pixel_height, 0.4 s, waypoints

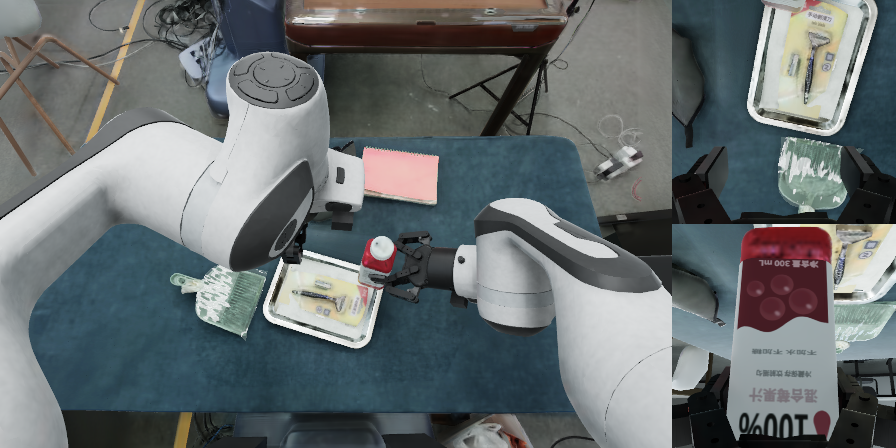R 91 682 206, -81 53 25, -29 0 -96, 55. L -59 538 216, -4 100 1, -7 1 -100, 70. Camera 860, 0 92 39, 100 0 0

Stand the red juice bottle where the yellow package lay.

R419273175499497500460 L303233319497500495501
